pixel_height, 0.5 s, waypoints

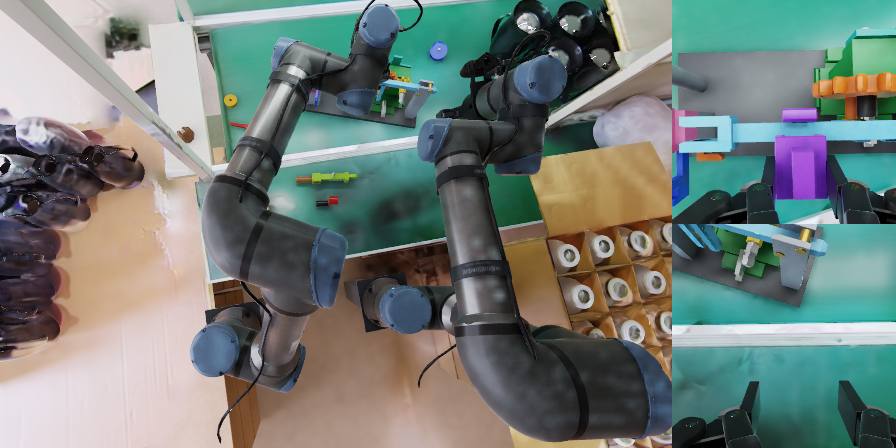R 366 736 392, -5 96 26, 98 0 18, 54. L 139 812 541, 4 96 26, 99 0 -13, 34. Camera 994, 8 99 15, 100 -8 0

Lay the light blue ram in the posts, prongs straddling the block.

R451120257500500500501 L361078182500500500466
